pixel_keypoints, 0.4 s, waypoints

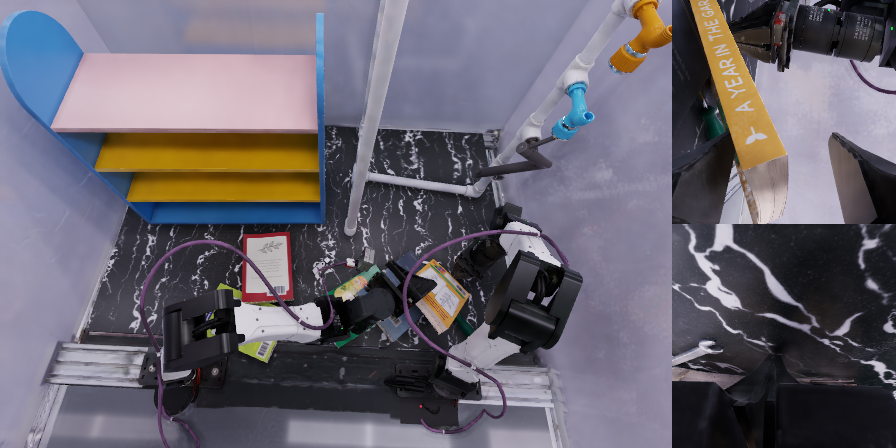R 319 137 930, -19 41 89, 65 73 -20, 0. L 195 147 777, 74 -39 55, 29 -56 -78, 69. Camera 903, 2 -44 -90

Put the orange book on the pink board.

R638556492610576488616584488 L553637504586595553578607493
